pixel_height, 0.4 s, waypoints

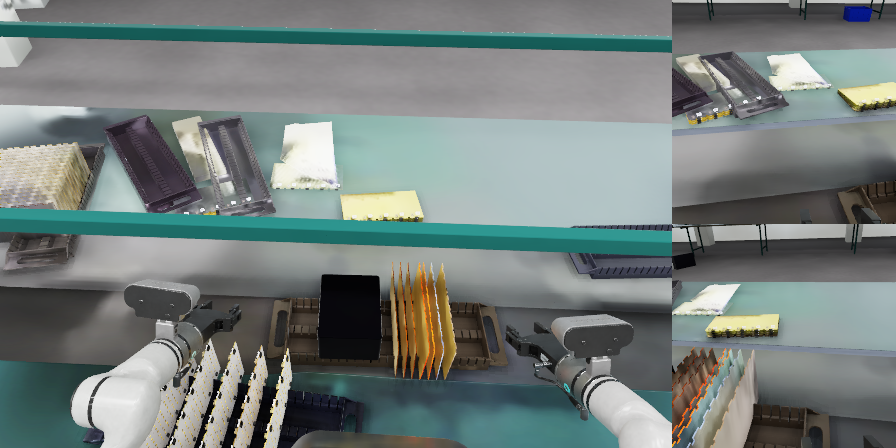R 337 734 461, -12 55 83, 99 3 12, 47. L -207 724 500, 16 58 80, 98 -2 -18, 47. Camera 884, 0 71 70, 100 0 0

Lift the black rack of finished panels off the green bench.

R513334121479505495490 L246314130476495505490
